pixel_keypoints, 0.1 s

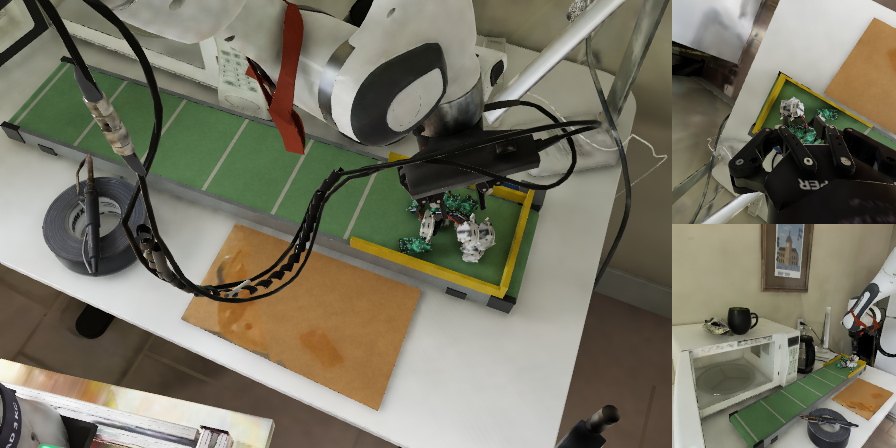R 167 -25 795, 28 59 76, -96 24 16, 46. Camera 818, 0 -53 -85

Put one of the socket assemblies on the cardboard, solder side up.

R617397534654477529604497529
